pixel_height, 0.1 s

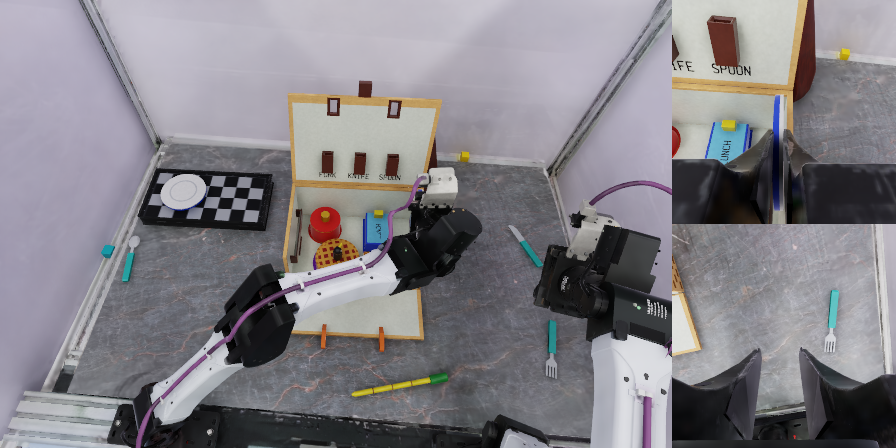R 378 646 294, 17 77 62, 97 -1 -25, 35. L 191 678 502, 4 19 98, 100 -9 -3, 8. Camera 884, 1 83 55, 100 -2 0

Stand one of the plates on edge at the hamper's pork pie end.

R550292238500500500501 L423216173497502505492
